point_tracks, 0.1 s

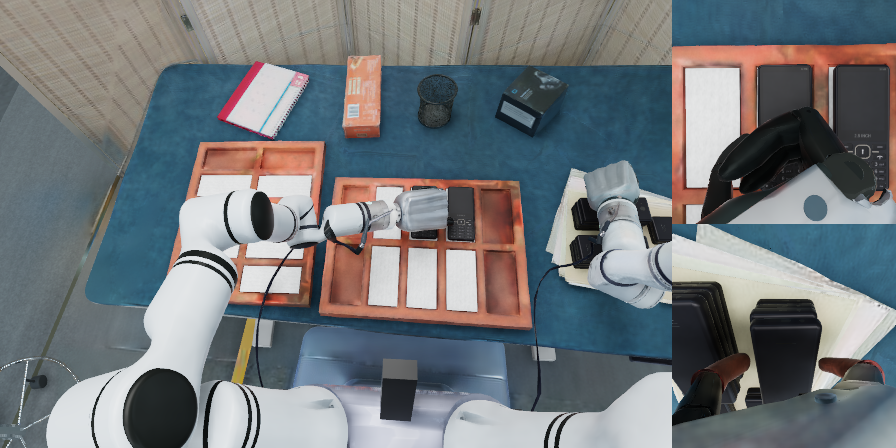R 540 -28 874, 37 43 82, 7 -90 43, 64, tips -6 81 134, -13 138 147, -18 83 83, -33 84 73, -48 86 62. L 188 -16 939, 14 15 98, 99 5 -15, 66, tips 12 82 131, 27 137 147, 33 80 94, 46 78 77, 62 74 66. Camera 889, -12 -44 -89
0: (615.7, 179.1, 0.775)
1: (610.7, 228.8, 0.856)
2: (602.3, 191.4, 0.892)
3: (-0.006, 0.081, 0.134)
4: (-0.013, 0.138, 0.147)
5: (-0.018, 0.083, 0.083)
6: (-0.033, 0.084, 0.073)
7: (-0.048, 0.086, 0.062)
10: (427.2, 205.9, 0.821)
11: (444.1, 217.2, 0.932)
12: (403.5, 215.5, 0.945)
13: (0.012, 0.082, 0.131)
14: (0.027, 0.137, 0.147)
15: (0.033, 0.080, 0.094)
16: (0.046, 0.078, 0.077)
17: (0.062, 0.074, 0.066)

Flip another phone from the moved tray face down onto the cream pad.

0: (616.2, 178.3, 0.773)
1: (611.8, 230.2, 0.852)
2: (602.3, 189.0, 0.892)
3: (-0.006, 0.081, 0.133)
10: (427.3, 206.2, 0.822)
11: (436.3, 217.0, 0.936)
12: (411.5, 216.0, 0.943)
13: (0.011, 0.086, 0.127)
14: (0.027, 0.131, 0.147)
